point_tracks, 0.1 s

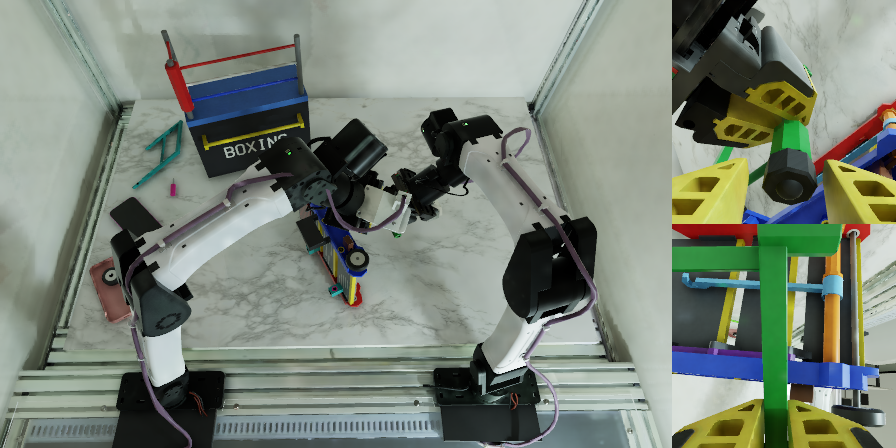R 86 -13 856, -72 51 48, 36 85 -37, 10. L 59 -25 803, 44 19 88, -31 95 -5, 37. Camera 946, 1 -50 -87
0: (434.1, 181.8, 0.799)
1: (378.5, 210.6, 0.862)
2: (384.8, 224.1, 0.851)
10: (340.1, 192.7, 0.698)
11: (364.7, 225.2, 0.802)
12: (374.7, 194.3, 0.805)

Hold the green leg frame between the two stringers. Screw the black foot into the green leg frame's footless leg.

0: (434.5, 182.7, 0.799)
1: (380.7, 214.1, 0.862)
2: (384.9, 223.1, 0.854)
10: (340.9, 194.2, 0.704)
11: (373.1, 227.5, 0.800)
12: (367.0, 197.2, 0.818)
